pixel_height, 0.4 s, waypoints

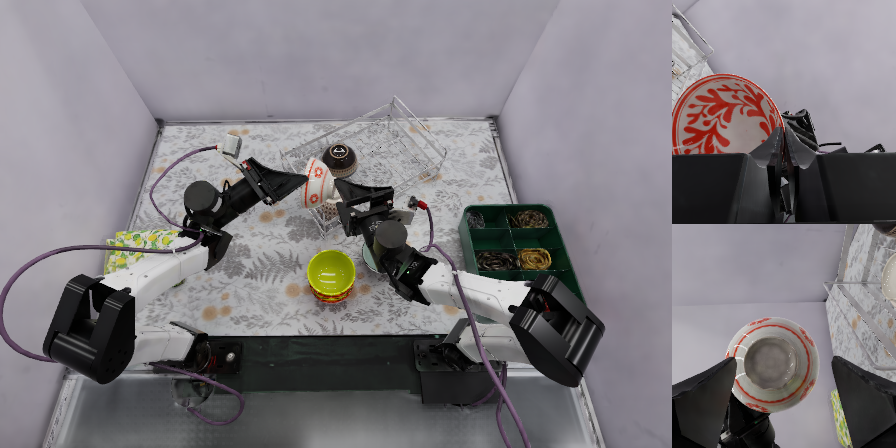R 8 648 432, -31 3 95, 2 100 -3, 83. L -78 584 432, 81 -20 55, 12 -86 -49, 3. Camera 888, -1 88 48, 100 1 0

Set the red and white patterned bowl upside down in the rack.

R341189253503500502501 L301177303500500500497
